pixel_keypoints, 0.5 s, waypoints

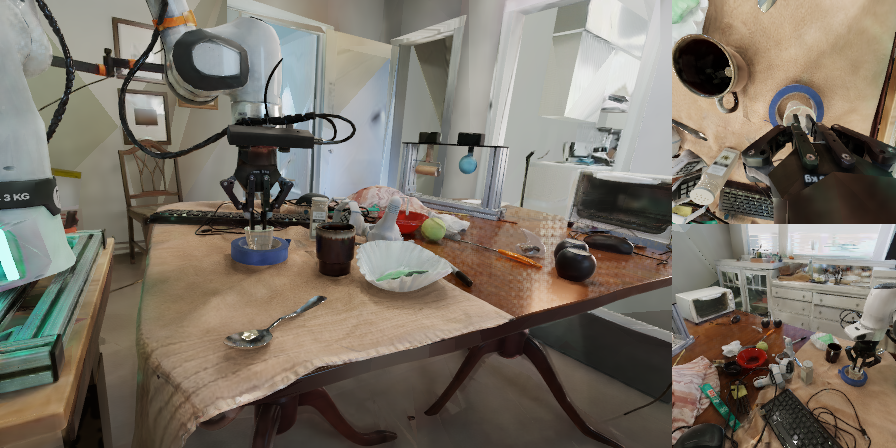R -148 2 648, -3 98 21, -92 5 -39, 18. Camera 236, 6 -97 -23

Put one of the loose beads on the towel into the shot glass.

R422406504429501496418502507
